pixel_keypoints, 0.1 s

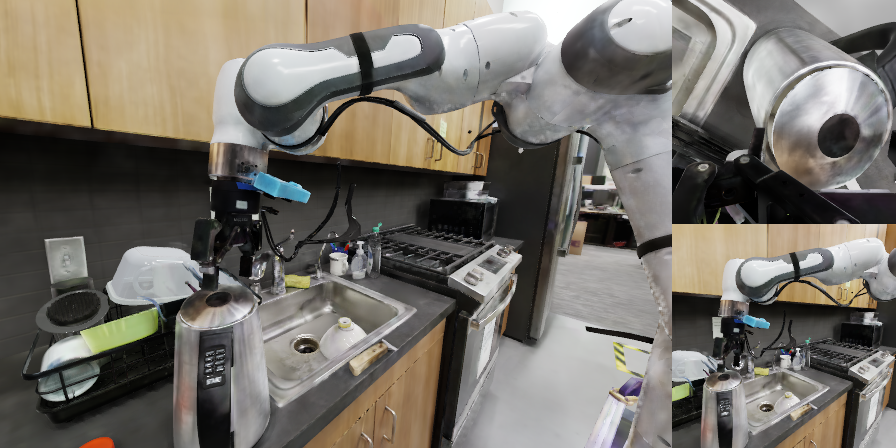R -176 97 416, -9 100 4, -20 2 -98, 89. Camera 558, 3 -98 -17

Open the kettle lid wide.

R398482501412579505369605493
